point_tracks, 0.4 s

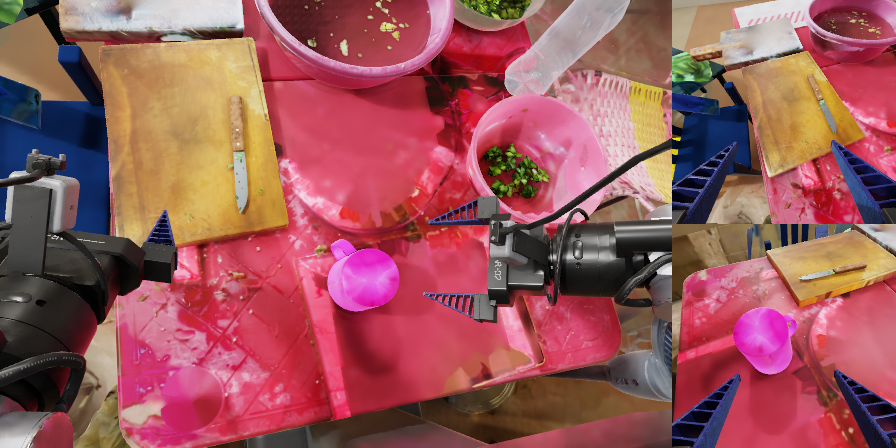R 137 48 624, -88 2 47, 13 -95 29, 103. L -246 -16 486, -3 -61 79, 98 15 15, 103. Camera 705, 18 -27 -95
0: (523.9, 258.8, 0.568)
1: (429.6, 301.0, 0.606)
2: (435.2, 216.7, 0.642)
10: (63.6, 288.1, 0.391)
11: (171.7, 217.8, 0.495)
12: (54.2, 200.1, 0.476)

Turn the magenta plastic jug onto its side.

0: (517.5, 267.6, 0.563)
1: (425.9, 315.4, 0.600)
2: (425.9, 228.8, 0.635)
